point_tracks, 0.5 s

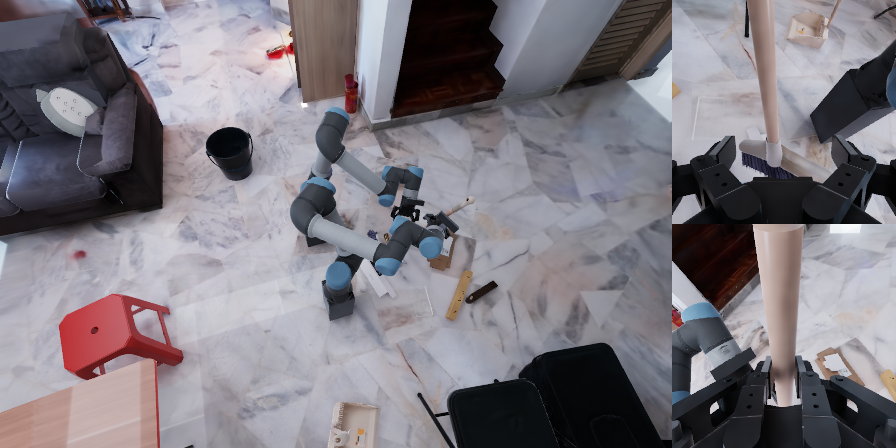R 430 -15 1382, 36 -35 87, 73 68 -3, 18. L 342 11 1685, -18 95 26, -96 -12 -24, 85. Camera 1945, 0 -50 -86
0: (435.5, 230.8, 1.278)
1: (434.9, 217.3, 1.383)
2: (441.7, 223.5, 1.382)
10: (408.2, 203.4, 1.654)
11: (393.3, 224.9, 1.673)
12: (412.0, 227.2, 1.697)

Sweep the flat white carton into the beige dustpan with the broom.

0: (432.1, 229.5, 1.287)
1: (432.8, 217.3, 1.392)
2: (436.3, 220.5, 1.391)
10: (408.2, 203.4, 1.654)
11: (393.3, 224.9, 1.673)
12: (412.1, 227.2, 1.697)
